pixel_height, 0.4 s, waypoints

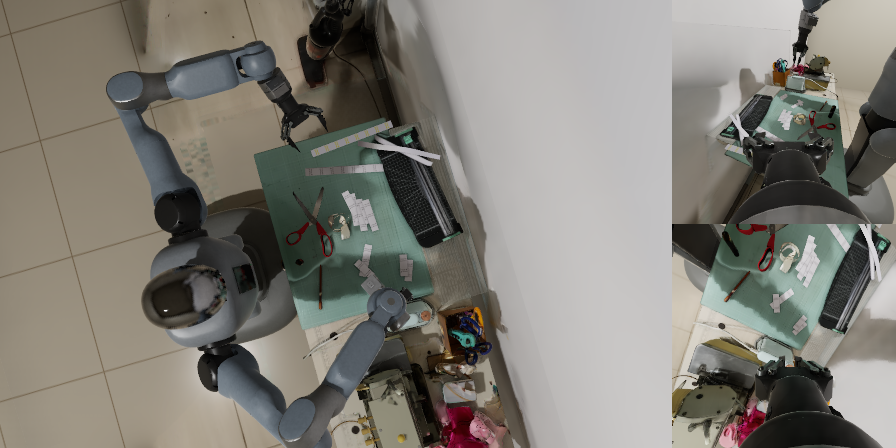R 165 1773 -180, 23 97 -5, 72 -14 68, 21. L -95 1793 288, 48 58 -66, -81 0 -59, 100. Camera 1987, -2 100 2, 100 2 0

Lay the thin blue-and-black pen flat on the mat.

R441298268462473479501 L314142193500500500501
